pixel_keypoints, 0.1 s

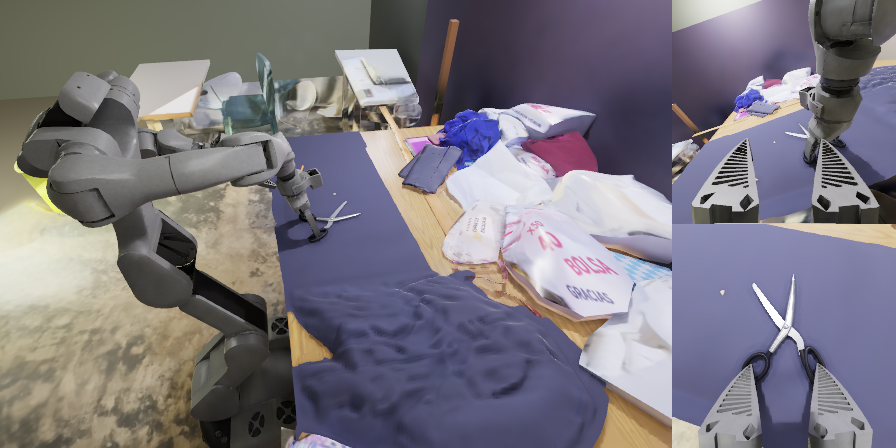R -89 1 1367, 25 63 74, 46 59 -66, 107. L -208 -180 1312, 91 18 37, 4 86 -51, 119. Camera 938, 0 -74 -67

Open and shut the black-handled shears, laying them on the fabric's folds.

R464465499469486496481515503
